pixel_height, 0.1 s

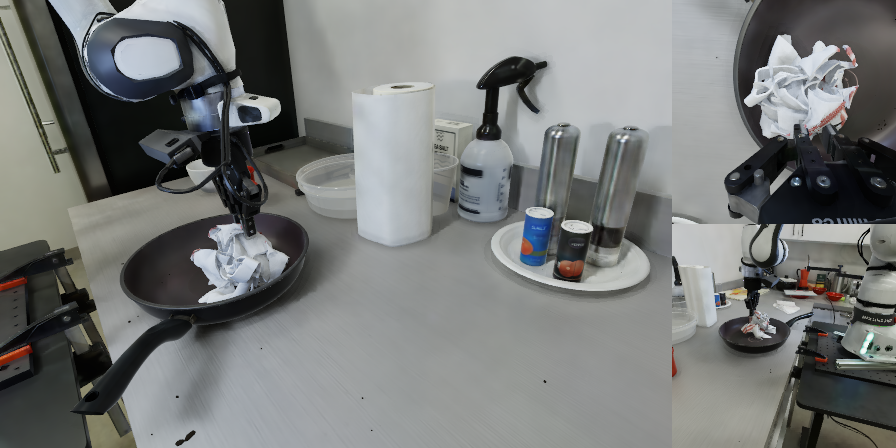R -169 279 573, 4 100 -1, -62 4 78, 20. Camera 384, -4 44 90, 100 8 0

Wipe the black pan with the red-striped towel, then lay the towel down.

R226232089501502505480
